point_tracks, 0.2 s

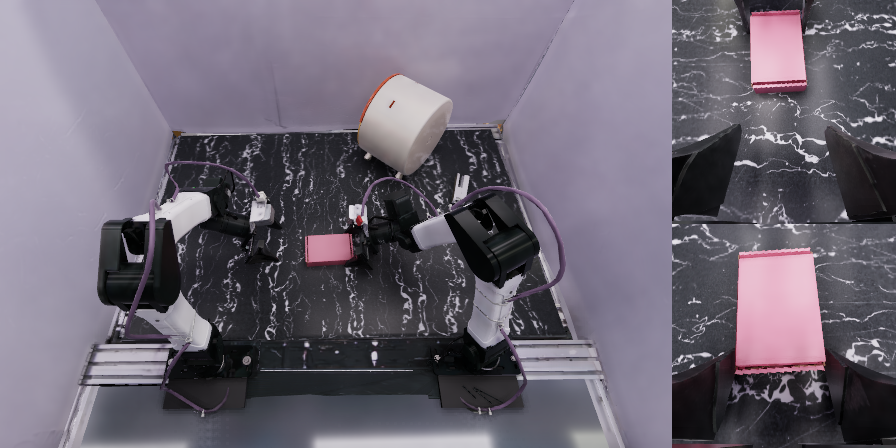R 31 65 934, -92 22 34, -1 -86 52, 91. L -154 44 871, 88 23 41, 1 86 -52, 91. Camera 856, 0 -51 -86
0: (389.1, 238.5, 0.893)
1: (347.9, 265.8, 0.905)
2: (346.7, 230.0, 0.963)
10: (229.6, 230.5, 0.822)
11: (274.6, 260.6, 0.842)
12: (278.1, 222.7, 0.900)

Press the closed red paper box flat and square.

0: (389.0, 238.4, 0.891)
1: (347.8, 266.1, 0.900)
2: (345.9, 230.0, 0.958)
10: (229.6, 230.5, 0.822)
11: (274.6, 260.7, 0.842)
12: (278.1, 222.6, 0.900)
